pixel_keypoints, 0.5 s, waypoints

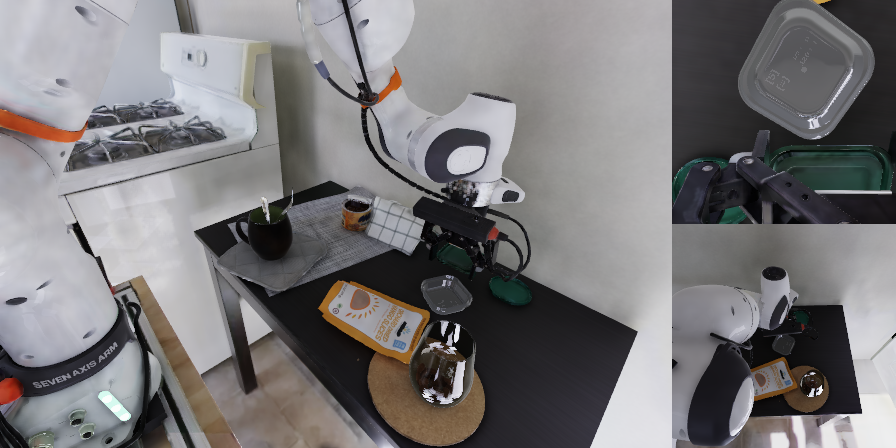R 244 94 700, -1 85 52, -72 -37 58, 87. Camera 511, 1 -84 -54

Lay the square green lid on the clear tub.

R610505446614600446585558461
